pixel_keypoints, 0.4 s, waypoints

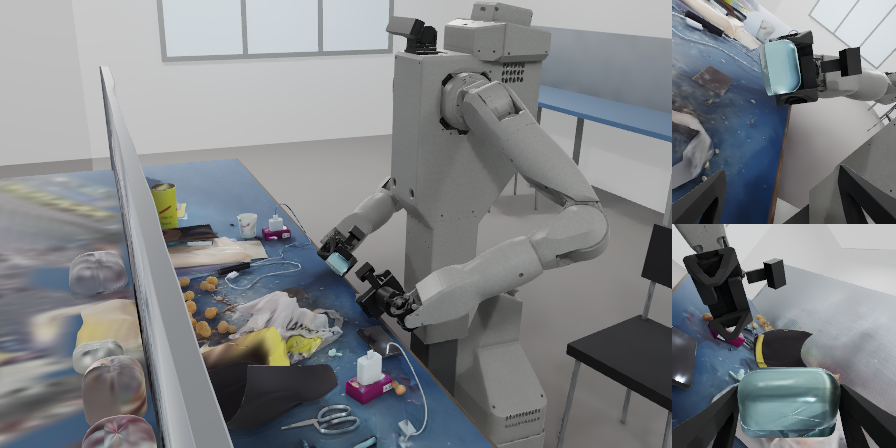R 9 104 1866, 8 14 -99, -74 -65 -15, 60. L 86 166 1737, -39 -20 90, 74 -65 18, 70. Camera 879, 0 -94 -34

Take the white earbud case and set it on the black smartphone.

R502551485515571482498547484 L549607522536558511514592517
